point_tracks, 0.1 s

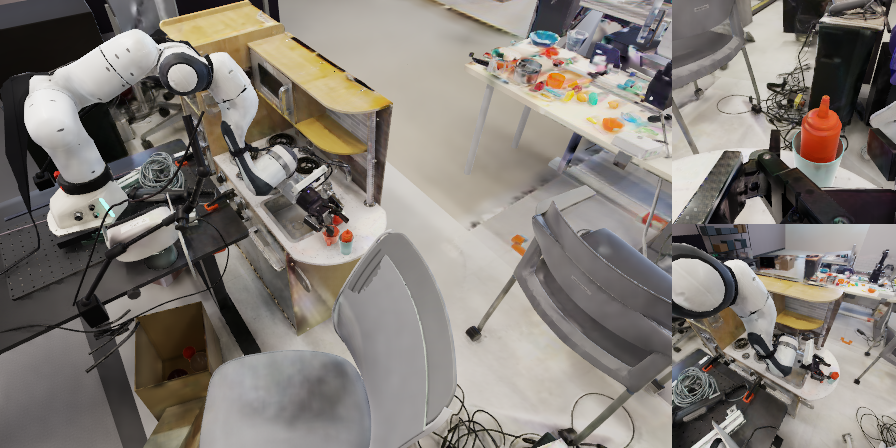R 12 9 1410, 74 64 -22, -64 56 -53, 69. Camera 1118, 0 -69 -72
0: (312.7, 203.1, 1.436)
1: (348.6, 219.0, 1.433)
2: (330.8, 234.6, 1.386)

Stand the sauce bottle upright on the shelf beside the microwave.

0: (319.6, 209.3, 1.432)
1: (355.5, 225.5, 1.432)
2: (338.0, 241.4, 1.384)
